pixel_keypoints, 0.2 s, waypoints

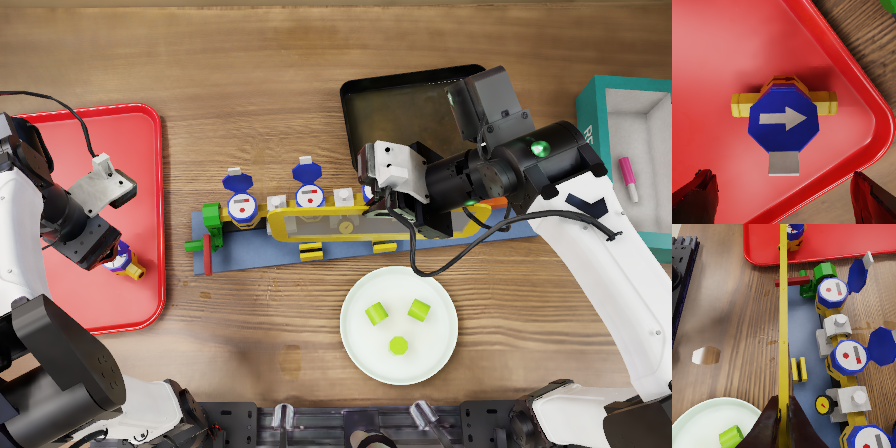R 44 -17 690, -75 24 61, -2 -94 35, 4. L -349 26 811, 0 31 95, 83 53 -17, 64. Camera 906, 0 -31 -95

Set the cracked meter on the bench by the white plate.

R591455557514510550512488546 L221486501282550501239504501
